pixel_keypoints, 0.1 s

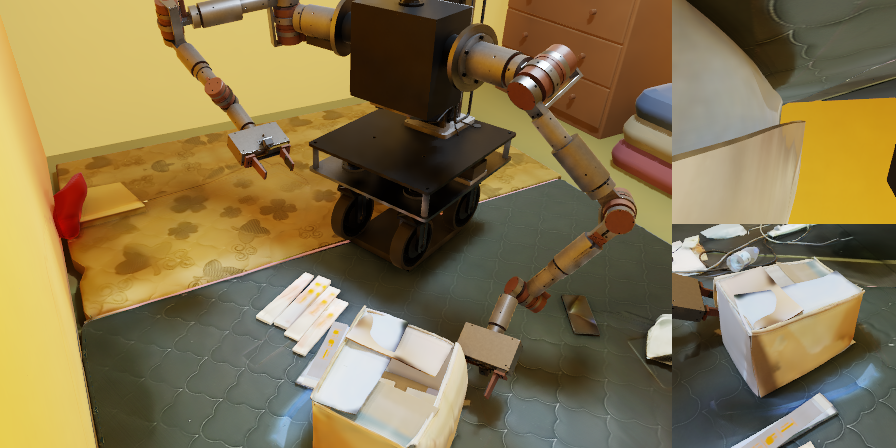R -155 -145 1492, 53 71 -47, -83 32 -46, 72. L 334 397 1394, -46 82 -33, 79 21 -57, 72. Camera 1210, 0 -83 -56

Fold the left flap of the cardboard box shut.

R420374500 L671672480673749475634727480
